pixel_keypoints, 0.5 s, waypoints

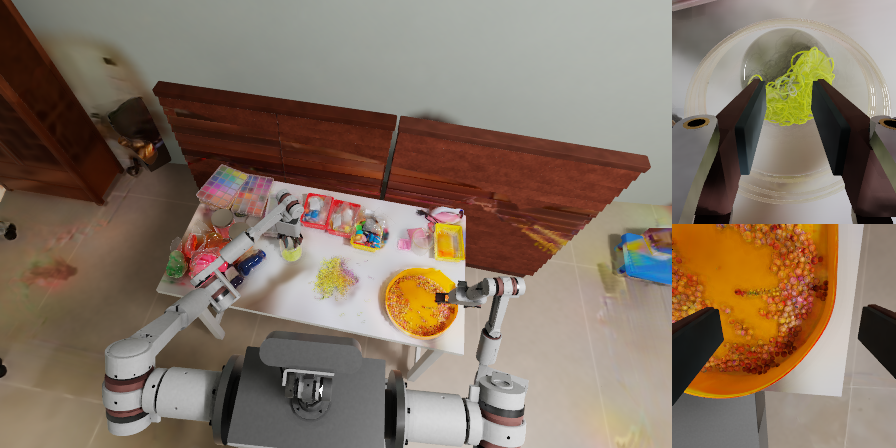R 385 264 1265, -2 33 94, 99 12 -3, 78. L -172 82 1453, -2 54 84, 96 24 -13, 29. Camera 1333, 3 -54 -84

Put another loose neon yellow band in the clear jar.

R626610500600615500629621500 L457496423468527427452521430
